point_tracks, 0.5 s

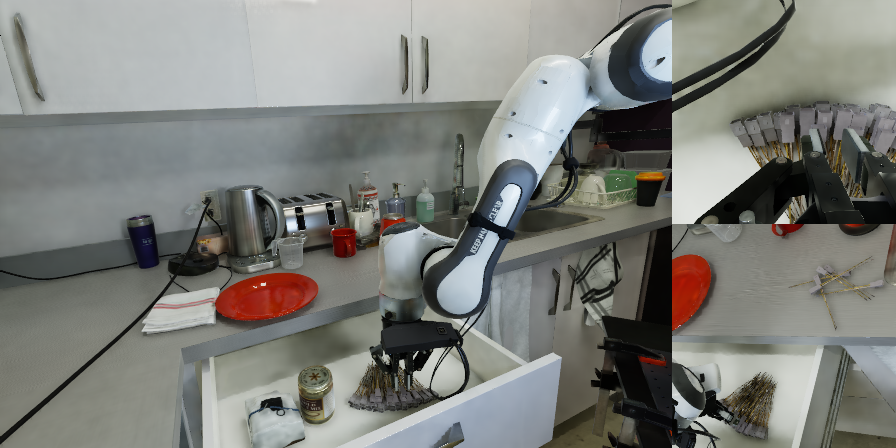R 139 337 687, 6 97 24, -99 8 -7, 21. Camera 383, -7 -97 -24
0: (400.9, 331.9, 0.659)
1: (410.9, 381.0, 0.689)
2: (391.8, 383.1, 0.686)

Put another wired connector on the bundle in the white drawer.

0: (403.3, 254.2, 0.643)
1: (418.7, 308.3, 0.670)
2: (390.8, 309.1, 0.675)
